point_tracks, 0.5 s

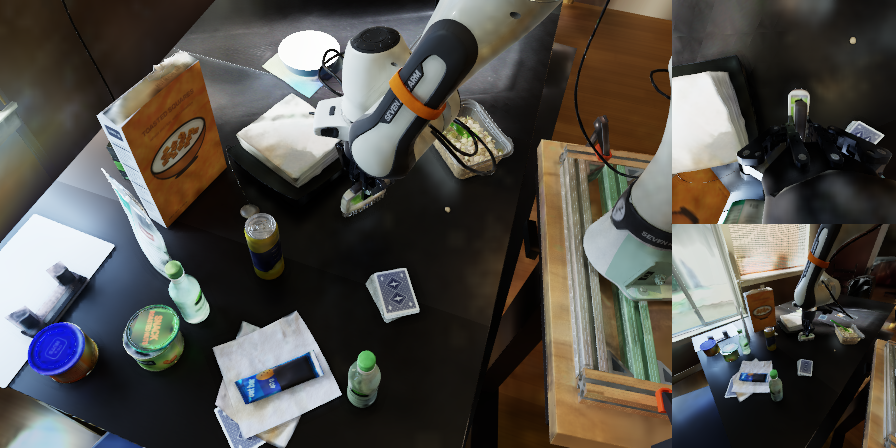R 50 -67 985, 0 54 84, 64 65 -42, 20. Camera 856, 0 -56 -83
0: (365.4, 147.5, 0.885)
1: (355.4, 182.8, 0.993)
2: (368.9, 195.5, 0.977)

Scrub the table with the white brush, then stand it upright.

0: (344.7, 156.7, 0.899)
1: (340.8, 194.3, 1.003)
2: (346.8, 200.9, 0.994)
